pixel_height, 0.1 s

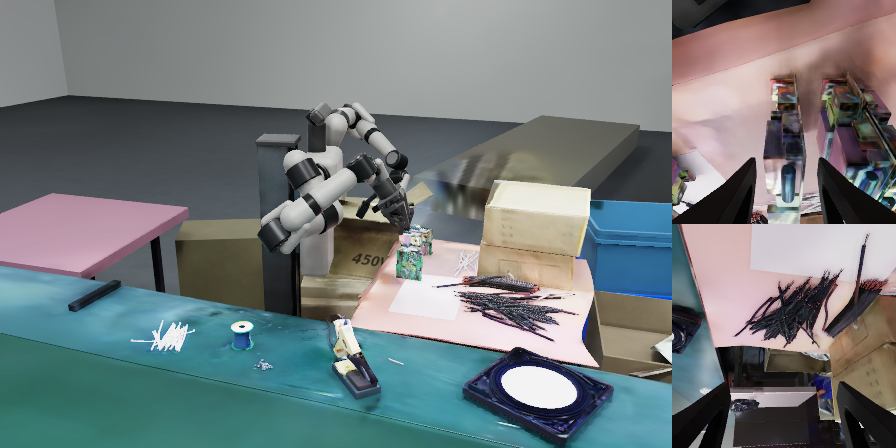R 198 575 1610, 57 82 -6, 15 -4 99, 66. L 242 764 2026, 19 97 -13, 61 -1 79, 37. Base. Camera 863, 0 34 94, 100 0 0

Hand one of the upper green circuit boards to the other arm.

R406220288500500500502 L404231095500500500501 B500500500
